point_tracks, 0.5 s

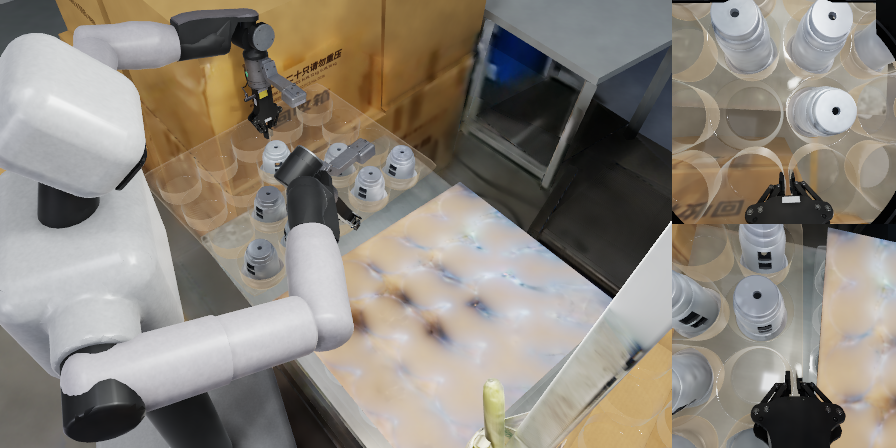R 38 0 1211, 40 40 83, 68 48 -56, 8. L -174 -234 1408, 5 74 67, -73 48 -48, 7. Camera 1045, 0 -63 -78
0: (331.1, 200.4, 1.112)
1: (348.6, 221.0, 1.219)
2: (357.3, 227.1, 1.203)
10: (261.8, 91.3, 1.327)
11: (264.2, 135.5, 1.401)
12: (272.5, 131.2, 1.414)

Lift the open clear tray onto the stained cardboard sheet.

0: (331.8, 184.3, 1.077)
1: (352.3, 207.0, 1.182)
2: (358.8, 211.3, 1.170)
10: (260.6, 74.5, 1.293)
11: (265.1, 119.8, 1.370)
12: (271.3, 116.6, 1.380)
